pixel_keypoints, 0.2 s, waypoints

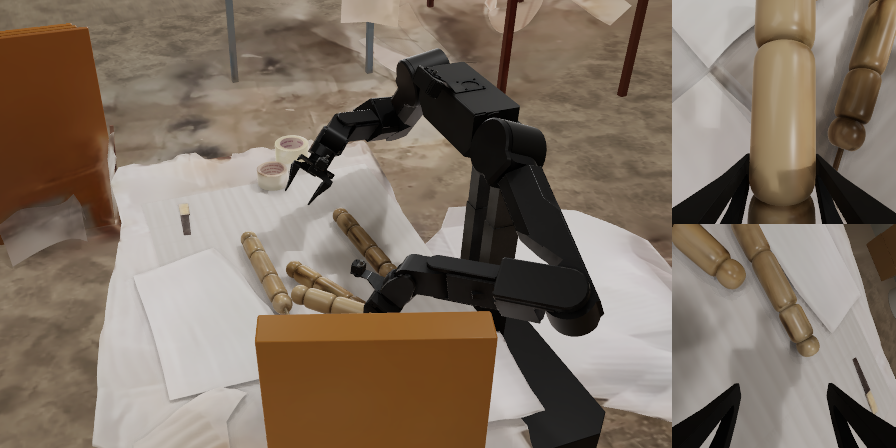R -96 -79 2055, -52 85 -5, -84 -52 -15, 67. L 78 200 1695, -45 59 67, 43 -52 74, 48. Camera 1239, 0 -83 -56

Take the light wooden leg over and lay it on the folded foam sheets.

R484391513476462516446435520 L577601488550643476546654494
